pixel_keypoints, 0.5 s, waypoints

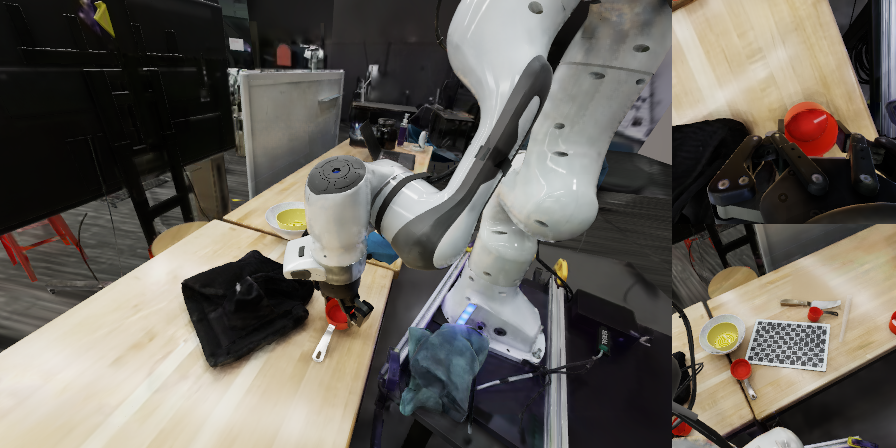R 9 184 555, 3 70 71, 71 49 -51, 62. Camera 474, 8 -85 -52

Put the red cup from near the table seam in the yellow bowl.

R493473564486532524497548556
